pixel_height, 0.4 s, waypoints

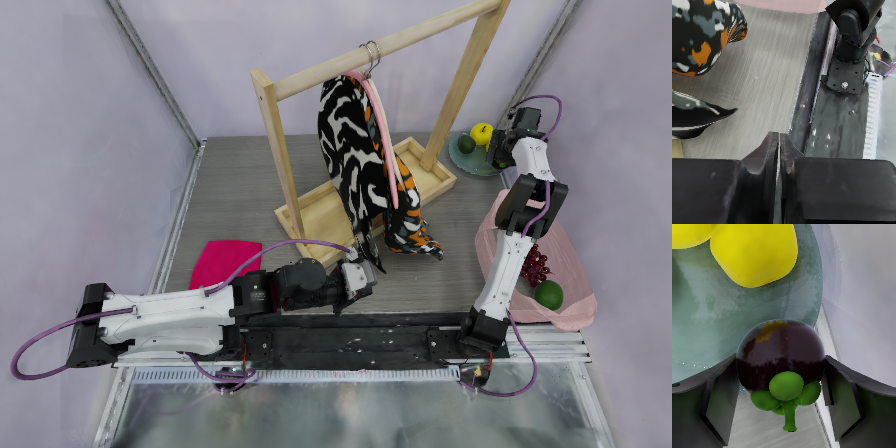R 550 788 696, 31 76 58, 94 -14 -32, 63. L 56 632 196, 90 36 22, 24 0 -97, 0. Camera 852, -2 87 50, 100 2 0

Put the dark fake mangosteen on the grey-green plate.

R497158057505497500459 L368290220500500500500
